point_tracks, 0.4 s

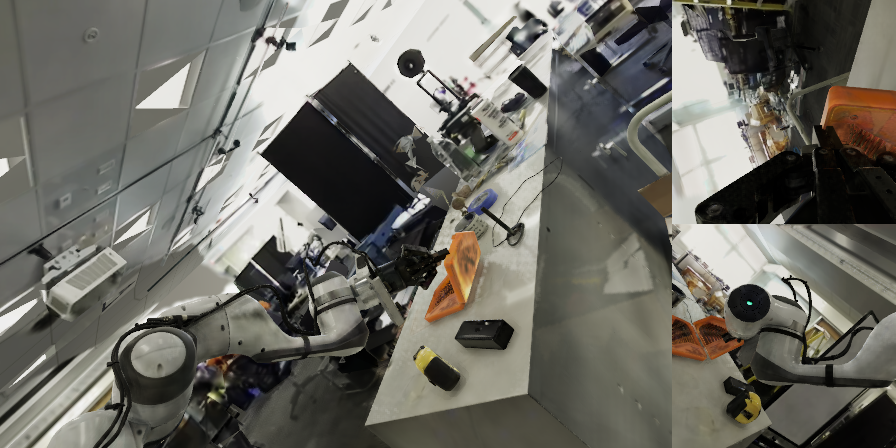R 253 71 870, 88 -44 -19, 48 80 36, 3. Camera 442, -75 -65 -8
0: (397.6, 275.3, 0.893)
1: (442.2, 250.3, 0.866)
2: (446.0, 257.9, 0.874)

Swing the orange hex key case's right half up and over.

0: (392.5, 288.3, 0.931)
1: (424.8, 254.0, 0.894)
2: (430.7, 259.5, 0.896)
